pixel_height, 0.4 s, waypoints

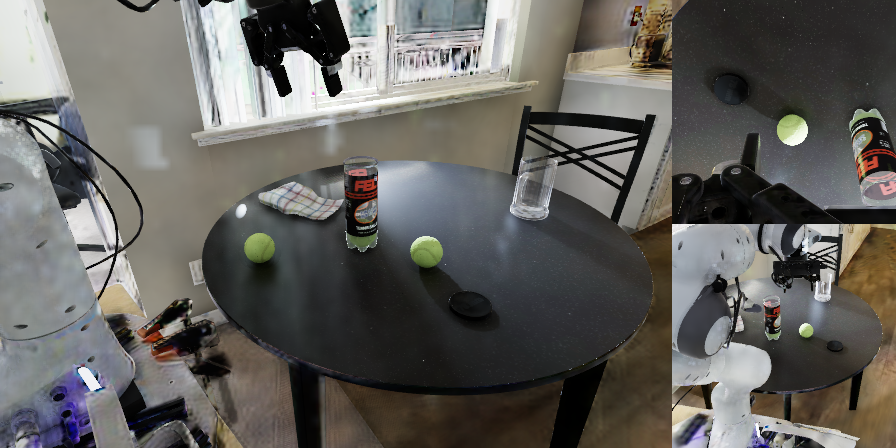R -36 87 545, 24 96 15, -76 9 65, 88. Camera 490, -2 46 89, 100 4 0

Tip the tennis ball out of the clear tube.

R318114373497481511500
